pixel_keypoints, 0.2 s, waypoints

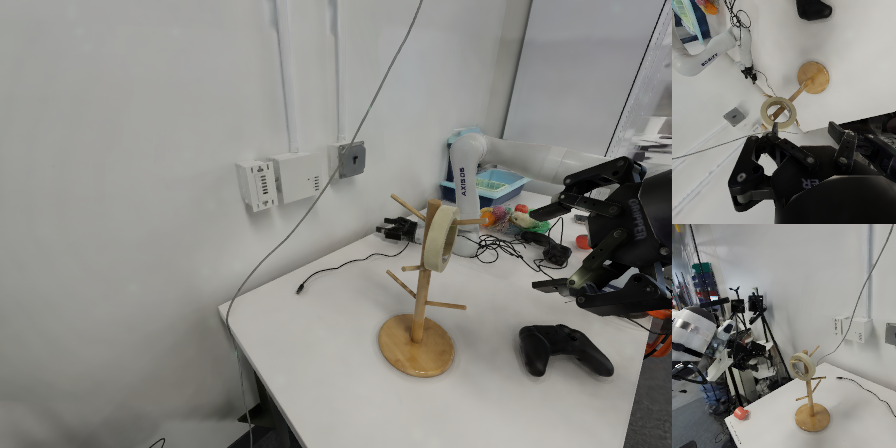R 242 32 330, -31 32 90, -25 88 -40, 87. Camera 525, -3 -90 -44

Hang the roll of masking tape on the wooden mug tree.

done
